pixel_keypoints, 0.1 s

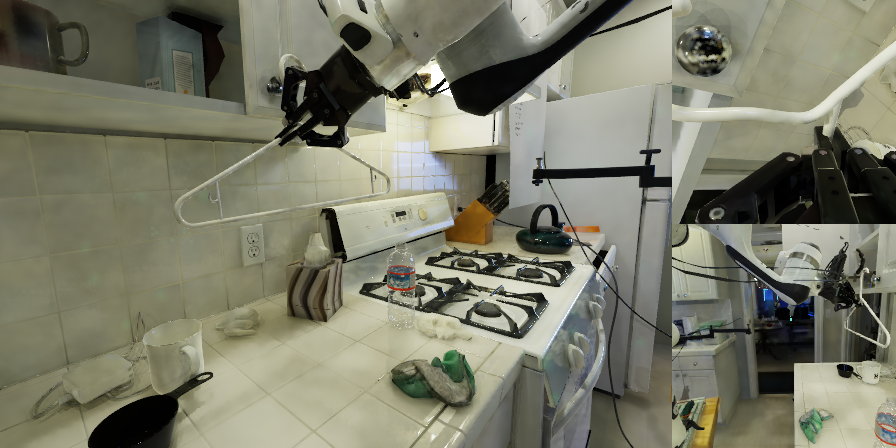R -78 -134 481, -72 40 57, 59 79 20, 7. Camera 352, -3 -99 -16

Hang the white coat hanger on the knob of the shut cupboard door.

R503296501440362491448379488
